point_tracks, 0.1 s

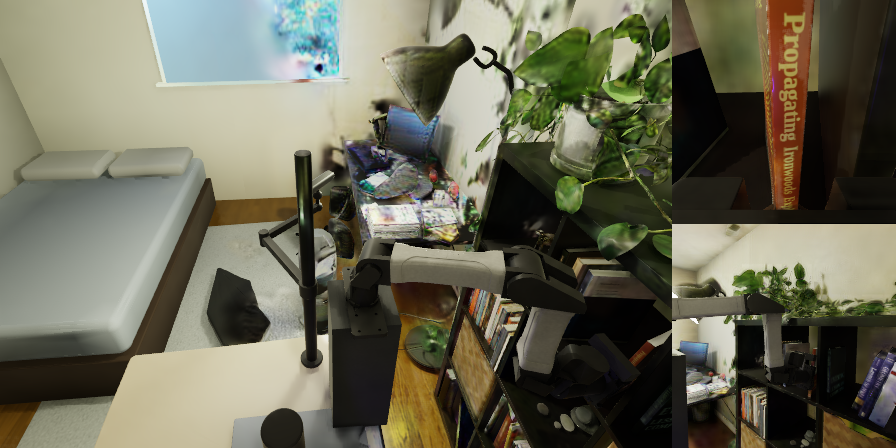R 618 367 836, 95 4 32, 23 62 -75, 16. Camera 838, 0 -83 -56
0: (569.7, 391.5, 0.798)
1: (603.0, 378.7, 0.850)
2: (615.3, 393.7, 0.823)

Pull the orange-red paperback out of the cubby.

0: (572.8, 390.3, 0.798)
1: (610.2, 381.5, 0.840)
2: (617.0, 389.9, 0.825)
